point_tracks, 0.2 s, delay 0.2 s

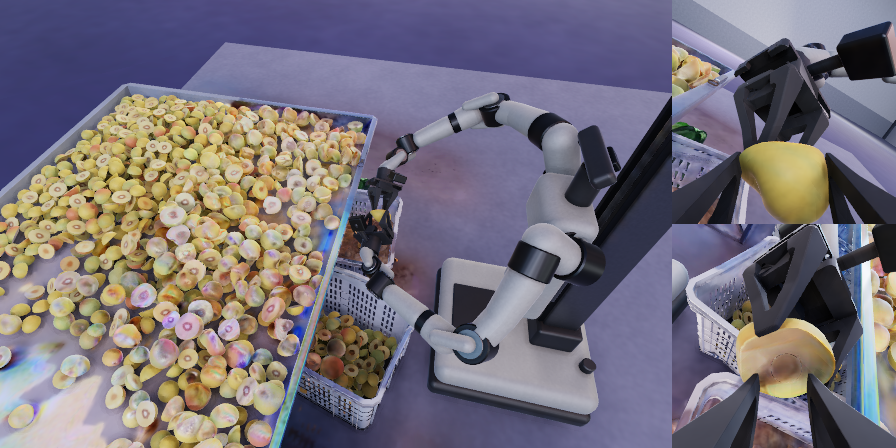R 135 -40 1284, -19 96 -20, -92 -24 -32, 32. L 130 -28 1260, 25 -83 49, 81 -9 -57, 56. Camera 1399, 1 -68 -74
0: (385.7, 174.8, 1.308)
1: (386.7, 213.1, 1.293)
2: (372.0, 208.9, 1.276)
10: (370.2, 248.6, 1.201)
11: (389.6, 213.4, 1.239)
12: (367.9, 216.0, 1.282)

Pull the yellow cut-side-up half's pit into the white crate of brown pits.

0: (385.7, 178.4, 1.301)
1: (386.9, 216.6, 1.282)
2: (373.9, 213.1, 1.267)
10: (371.1, 246.8, 1.203)
11: (390.7, 211.7, 1.239)
12: (369.5, 213.8, 1.281)
